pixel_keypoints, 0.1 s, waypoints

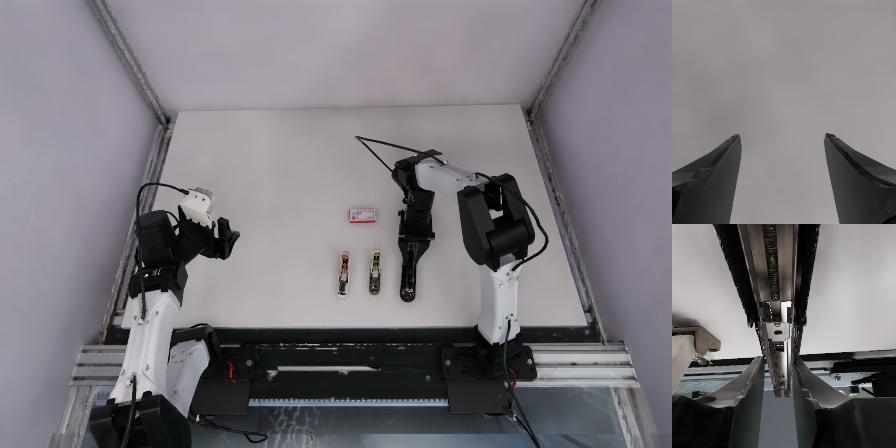R 184 81 988, -1 76 65, 99 11 -11, 16. L -257 10 916, 39 -51 76, 91 35 -23, 59. Camera 957, -3 -49 -87

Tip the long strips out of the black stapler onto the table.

R582493500570547500578549502 L352553501403517500372497502
